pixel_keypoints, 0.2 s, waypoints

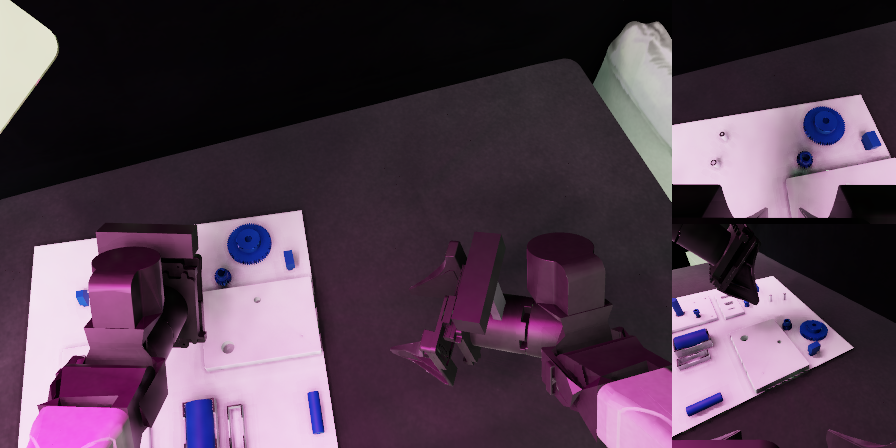R 87 114 687, -86 -8 50, 33 -84 44, 73. L -185 99 718, 0 -35 94, 100 3 1, 26. Camera 769, 1 -46 -89

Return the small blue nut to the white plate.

R677672500562704498585591501 L297749451348652458306654457
